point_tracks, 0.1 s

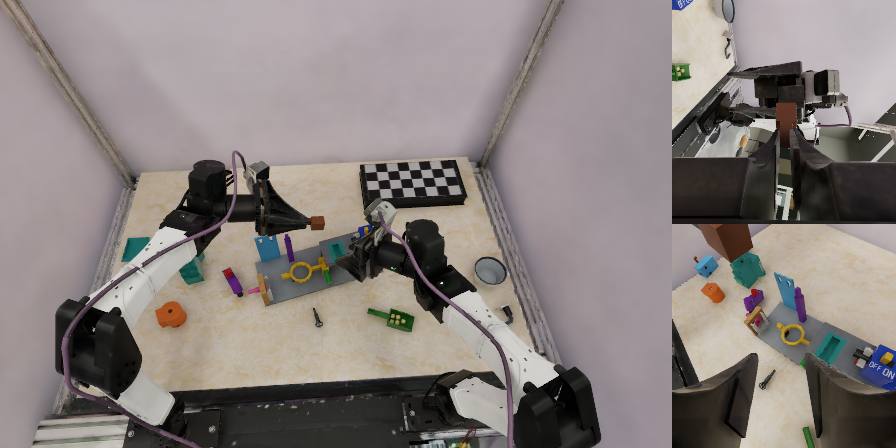R 25 63 848, -83 -27 49, 55 -55 63, 50. L -72 -8 792, 97 -3 24, 17 -64 -75, 12. Camera 983, 0 -56 -83
0: (397.4, 271.2, 0.790)
1: (338.6, 262.7, 0.827)
2: (355.7, 243.6, 0.870)
10: (239.5, 221.8, 0.763)
11: (301.2, 214.7, 0.780)
12: (299.7, 224.8, 0.804)

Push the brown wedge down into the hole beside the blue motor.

0: (396.0, 274.9, 0.795)
1: (336.4, 268.2, 0.823)
2: (351.5, 243.6, 0.860)
10: (236.7, 235.0, 0.793)
11: (296.1, 234.1, 0.813)
12: (295.0, 240.9, 0.826)
